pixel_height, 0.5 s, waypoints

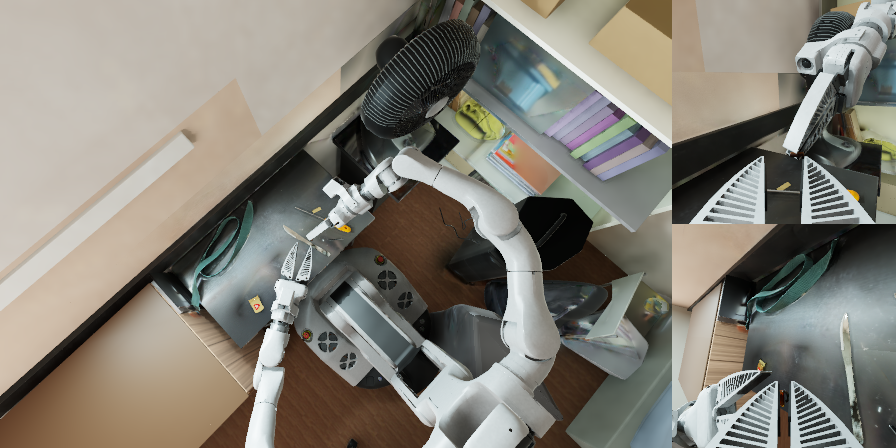R -84 1148 212, -70 59 -41, 34 78 53, 10. L -112 1154 167, 25 12 96, 97 5 -25, 36. Camera 1300, 0 98 21, 100 0 0

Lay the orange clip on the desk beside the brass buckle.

R312235152500500500497 L307248141499501500499
